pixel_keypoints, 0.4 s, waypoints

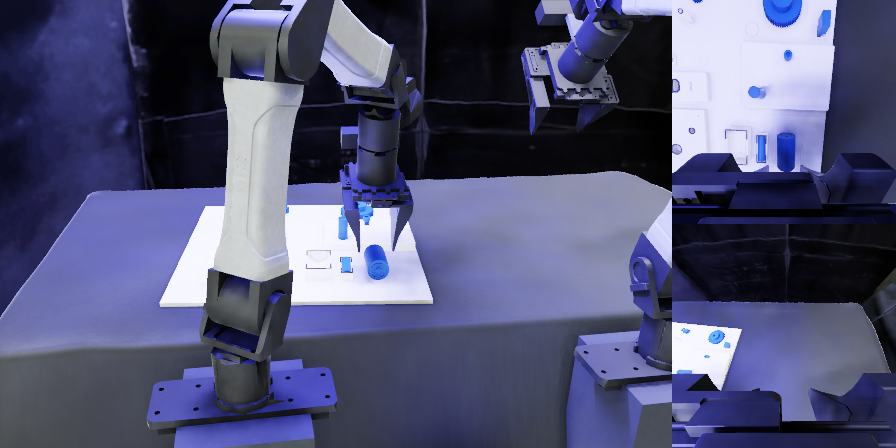R 346 -152 982, -10 40 91, 99 -5 13, 74. L 60 29 932, -1 81 58, 100 -2 6, 48. Camera 441, 0 -93 -38

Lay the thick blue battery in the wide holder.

R756286500691356500748354500 L544445522560544522519545523
